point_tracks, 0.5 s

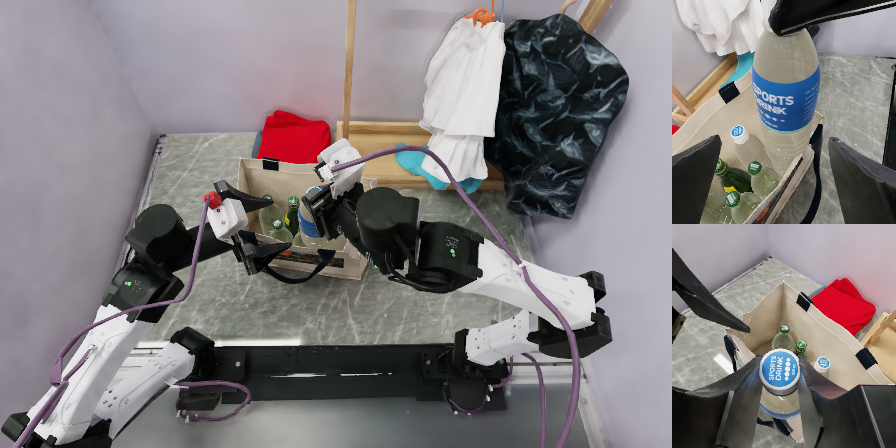R -35 -48 630, -63 -59 50, 76 -60 26, 30. L -108 -3 685, 90 -36 25, 42 86 -29, 87. Camera 970, 2 -51 -86
0: (363.9, 239.5, 0.570)
1: (302.9, 203.7, 0.623)
2: (326.4, 186.2, 0.636)
10: (209.2, 247.7, 0.655)
11: (287.1, 248.8, 0.670)
12: (264.3, 197.4, 0.701)

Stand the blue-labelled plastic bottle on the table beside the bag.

0: (378.5, 240.6, 0.544)
1: (333.9, 184.8, 0.602)
2: (345.3, 179.8, 0.605)
10: (228.2, 243.6, 0.670)
11: (303.8, 248.2, 0.684)
12: (283.3, 195.4, 0.710)
